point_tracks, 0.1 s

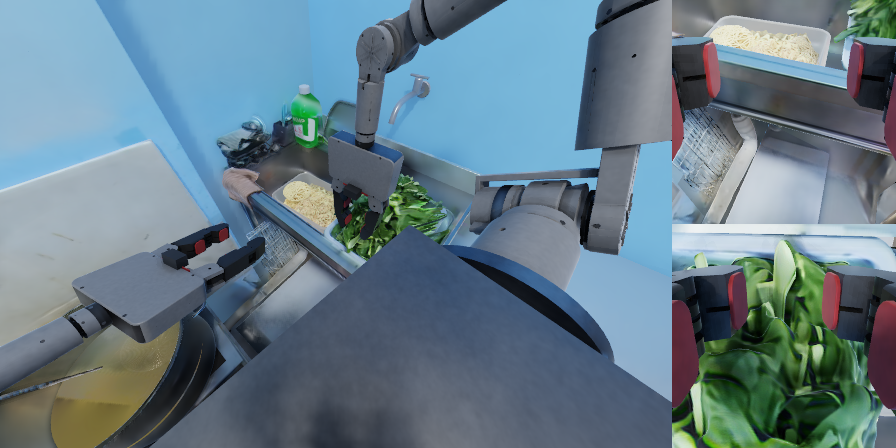R 63 9 689, 0 65 76, -78 -48 41, 66. L -258 39 582, 38 -35 85, 90 33 -27, 106. Base. Head -42 50. Camera 856, 0 -65 -76
0: (358.8, 199.4, 0.598)
1: (366.8, 233.6, 0.672)
2: (345.0, 220.6, 0.707)
10: (200.3, 260.3, 0.479)
11: (259.9, 246.7, 0.565)
12: (223.5, 230.3, 0.599)
base: (0.000, 0.000, 0.000)
head: (-0.733, 0.872)

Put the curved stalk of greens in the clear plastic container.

0: (358.4, 202.6, 0.608)
1: (367.4, 237.0, 0.678)
2: (344.0, 222.1, 0.719)
10: (200.4, 260.3, 0.479)
11: (260.0, 246.7, 0.565)
12: (223.5, 230.3, 0.599)
head: (-0.730, 0.874)
